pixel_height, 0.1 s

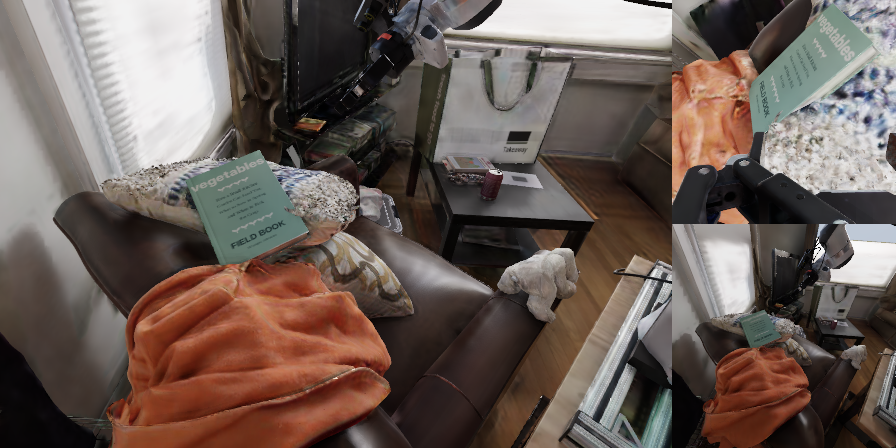R 17 236 696, -67 63 -40, -12 43 89, 89. Camera 798, 2 59 81, 100 -4 0

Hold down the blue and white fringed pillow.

R306121533462529497500
